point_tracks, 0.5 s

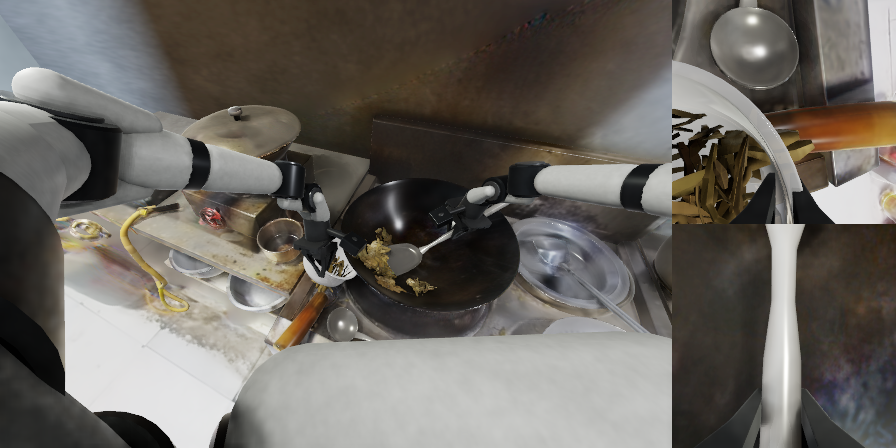R 324 27 698, -11 65 75, -32 -73 60, 15. L -32 112 586, 7 93 36, -53 34 -78, 7. Base. Camera 678, -3 -68 -73
0: (475.3, 202.5, 0.608)
1: (456.7, 238.5, 0.688)
2: (449.0, 228.9, 0.709)
10: (317.0, 223.9, 0.543)
11: (318.8, 274.7, 0.576)
12: (325.3, 269.2, 0.597)
base: (0.000, 0.000, 0.000)

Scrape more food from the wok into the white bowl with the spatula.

0: (471.9, 205.1, 0.601)
1: (451.3, 237.0, 0.690)
2: (447.3, 231.2, 0.701)
10: (315.0, 219.0, 0.551)
11: (317.2, 268.3, 0.588)
12: (322.2, 264.3, 0.603)
